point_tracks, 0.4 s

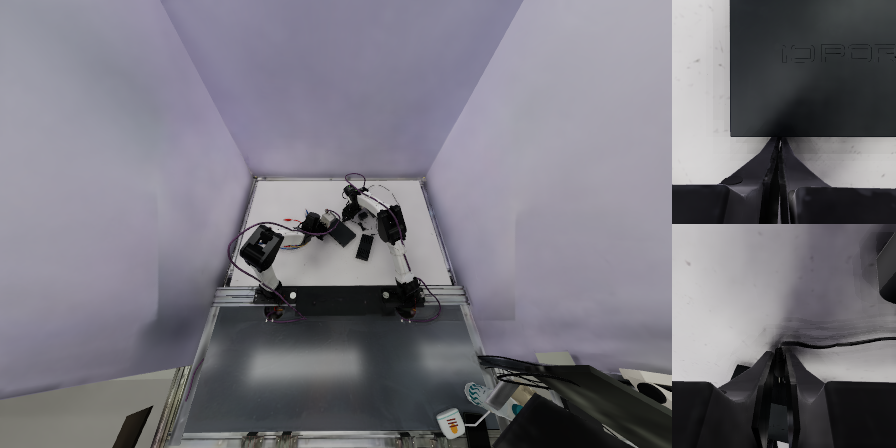R 55 -29 1113, -14 37 92, 70 70 -18, 7. L -53 47 1062, 55 -12 82, 69 61 -38, 0. Camera 954, -1 -52 -86
0: (349.4, 210.2, 1.003)
1: (343.7, 217.5, 1.116)
2: (346.9, 220.7, 1.111)
10: (312.6, 235.8, 0.963)
11: (327.8, 233.4, 1.058)
12: (325.4, 231.1, 1.066)

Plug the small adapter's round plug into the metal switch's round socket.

0: (348.8, 209.7, 0.999)
1: (343.7, 216.5, 1.113)
2: (346.0, 218.9, 1.110)
10: (312.6, 235.8, 0.963)
11: (327.7, 233.3, 1.058)
12: (325.4, 231.1, 1.066)
